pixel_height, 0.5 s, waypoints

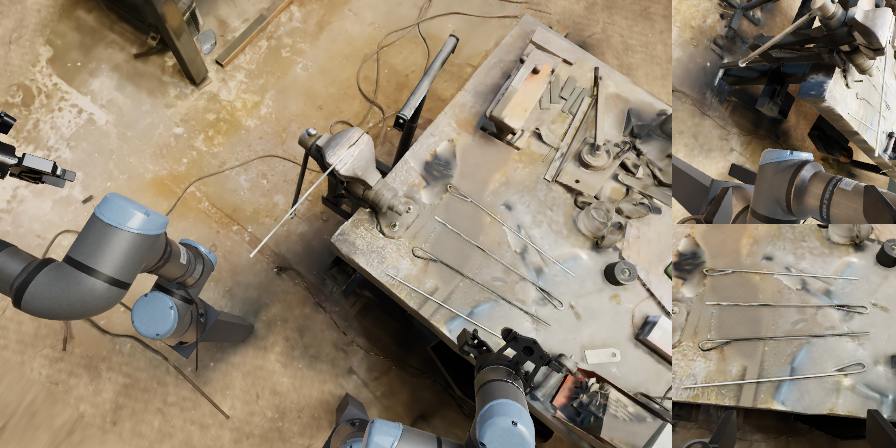R 318 934 0, 28 88 39, 82 0 -57, 88. L -602 946 359, 71 70 -8, 69 -72 -11, 88. Camera 1311, 0 96 26, 100 0 0

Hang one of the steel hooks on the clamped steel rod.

L035196390501489472500
